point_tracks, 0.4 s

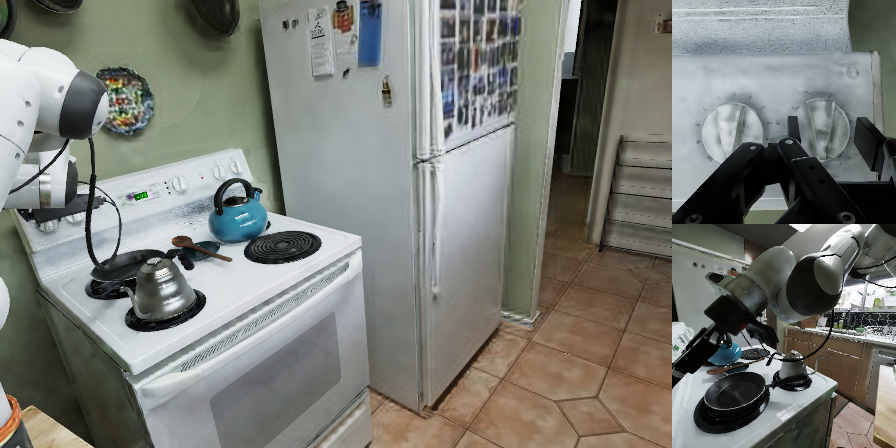R -785 -12 1172, -46 54 71, -68 30 -67, 46. Camera 555, -8 -93 -37
0: (47.4, 193.7, 1.087)
1: (61.5, 216.0, 1.194)
2: (34.3, 223.0, 1.150)

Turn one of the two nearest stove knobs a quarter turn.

0: (47.9, 196.2, 1.096)
1: (62.1, 217.9, 1.203)
2: (35.3, 225.3, 1.160)
